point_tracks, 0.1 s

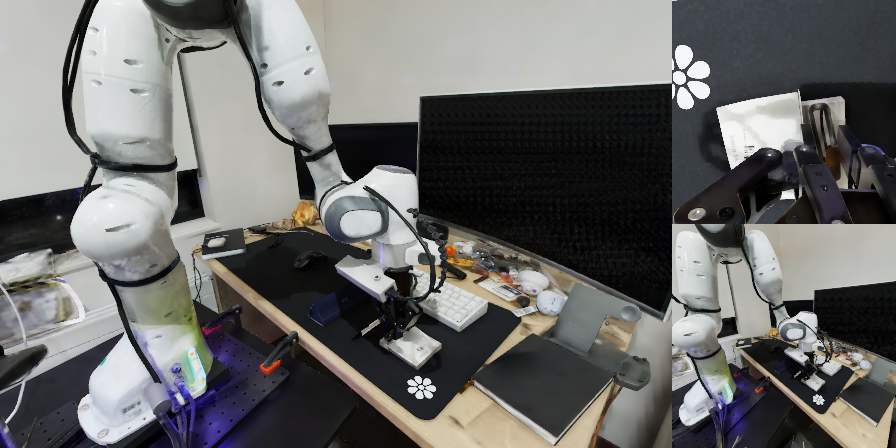R 123 226 695, 5 94 34, -55 -26 80, 24. Camera 502, -5 -93 -35
0: (394.7, 280.7, 0.654)
1: (401.2, 336.0, 0.677)
2: (386.9, 325.3, 0.712)

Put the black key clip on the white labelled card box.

0: (394.4, 284.1, 0.657)
1: (396.6, 335.6, 0.691)
2: (390.0, 330.5, 0.707)
